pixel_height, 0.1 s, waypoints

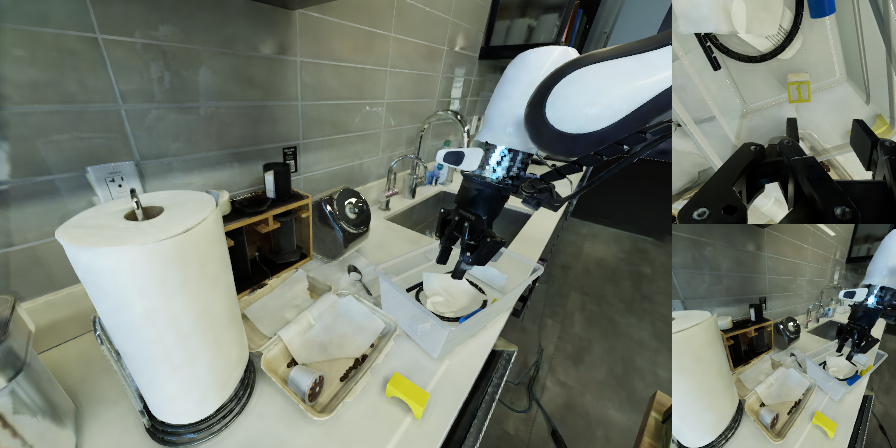R 217 289 400, -20 98 -9, 22 -5 -97, 46. Camera 453, 1 46 89, 100 -3 0

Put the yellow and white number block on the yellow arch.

R440276136499491504501
